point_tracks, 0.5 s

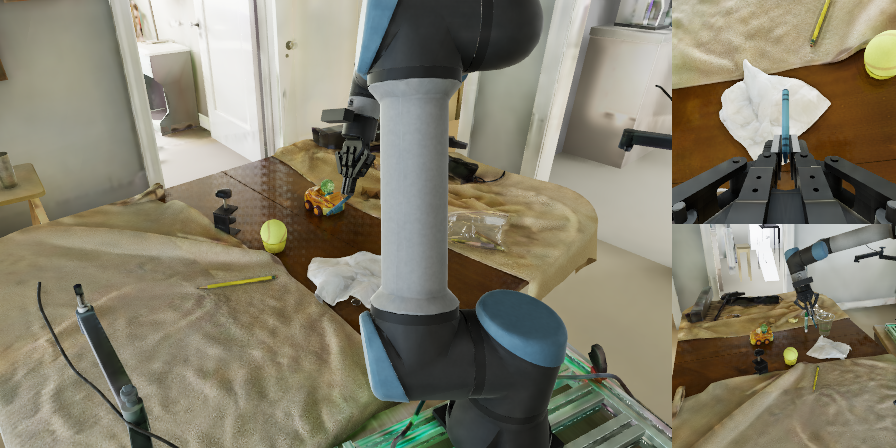R 28 -85 1099, -19 98 6, -54 -15 83, 7. Camera 652, 0 -87 -49
0: (358.9, 133.6, 1.092)
1: (352.0, 187.0, 1.088)
2: (345.3, 185.9, 1.110)

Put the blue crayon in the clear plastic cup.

0: (385.9, 122.8, 1.033)
1: (388.8, 179.7, 1.052)
2: (389.3, 178.1, 1.072)
